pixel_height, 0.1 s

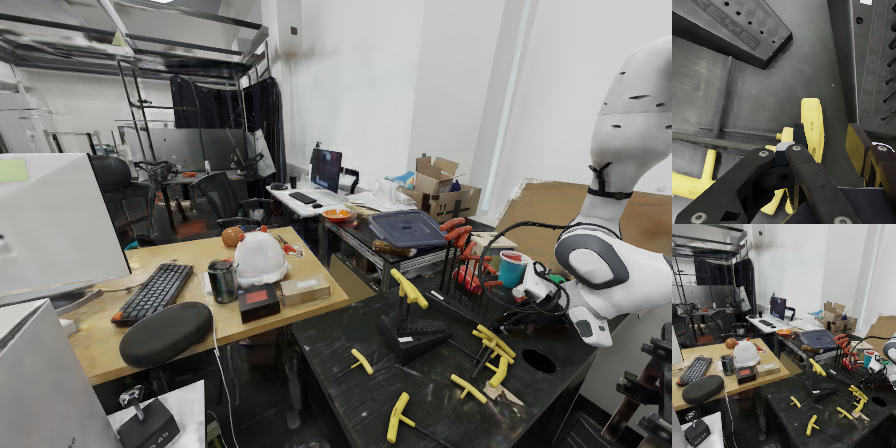R 452 496 527, -43 78 46, 65 -8 76, 35. Camera 569, 0 36 93, 100 -1 0

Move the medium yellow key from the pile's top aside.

R493330051499498500501
